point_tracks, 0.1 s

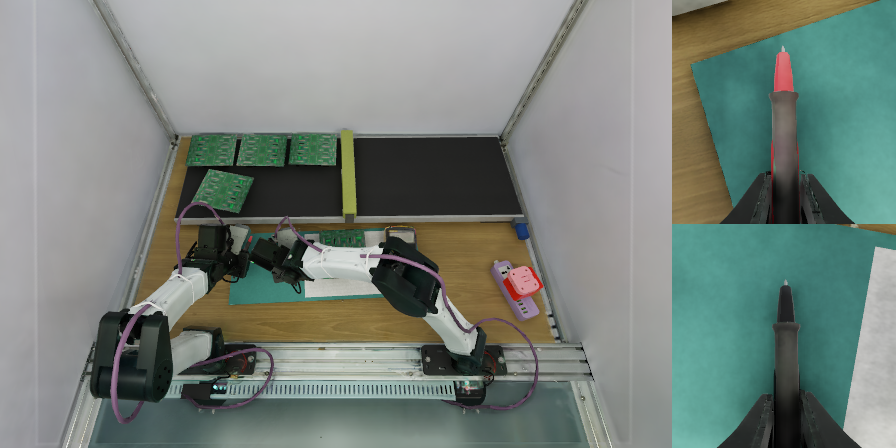R -124 108 997, -14 2 99, 97 -22 14, 12. L -260 91 1002, 15 -5 99, 96 23 -13, 12. Camera 950, 0 -51 -86
0: (291.5, 267.7, 0.878)
1: (285.2, 264.5, 0.995)
2: (296.7, 261.7, 0.999)
10: (221.9, 263.7, 0.883)
11: (247.3, 258.2, 0.999)
12: (236.6, 255.4, 1.004)

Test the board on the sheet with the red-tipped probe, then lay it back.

0: (287.6, 267.9, 0.869)
1: (282.8, 260.5, 0.986)
2: (290.0, 258.8, 0.988)
10: (221.6, 263.0, 0.881)
11: (245.3, 256.5, 0.998)
12: (238.5, 254.7, 1.001)
